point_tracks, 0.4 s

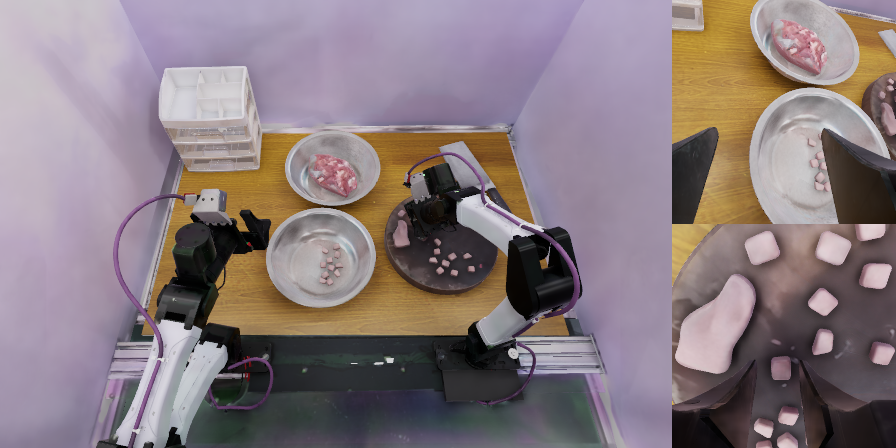R 238 17 1026, -20 13 97, 88 -41 24, 34. L -196 -6 830, 24 -69 68, 94 -1 -34, 86. Camera 965, 0 -50 -87
0: (442.3, 224.5, 0.910)
1: (413.6, 234.2, 1.020)
2: (429.6, 226.1, 1.033)
10: (225.0, 262.1, 0.748)
11: (269.4, 221.3, 0.812)
12: (229.0, 221.8, 0.848)

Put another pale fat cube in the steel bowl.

0: (443.7, 227.6, 0.917)
1: (415.3, 237.5, 1.027)
2: (431.1, 229.6, 1.040)
